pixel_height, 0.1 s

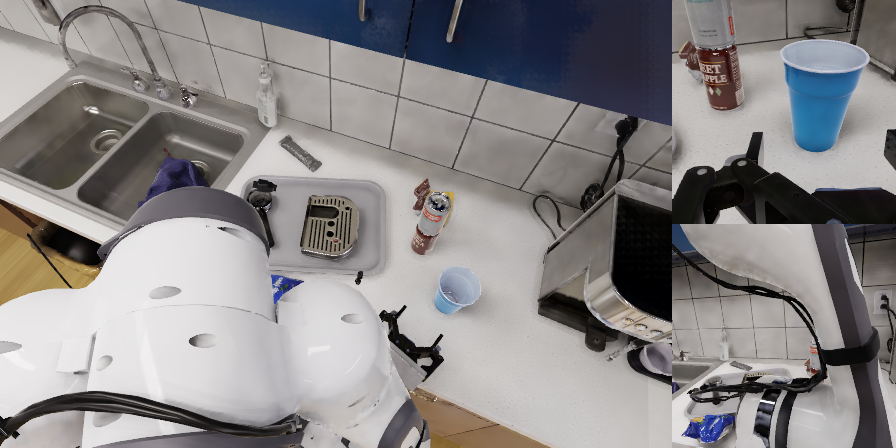R 184 781 250, 64 26 72, 75 0 -66, 87. Camera 1003, 0 84 54, 100 0 0

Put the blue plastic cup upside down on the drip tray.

R424324227501505499499
